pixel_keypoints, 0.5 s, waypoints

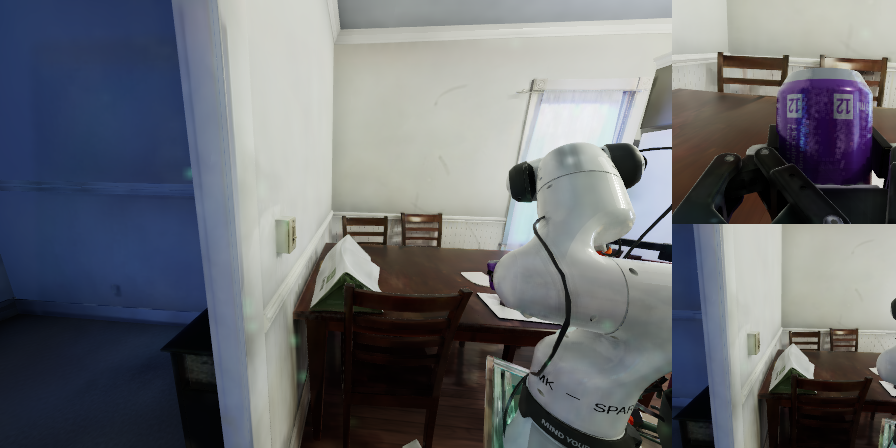R 686 204 959, -19 -30 94, 98 -5 18, 64. Camera 570, 2 -98 -22

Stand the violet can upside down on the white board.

R726625455702587460715590433
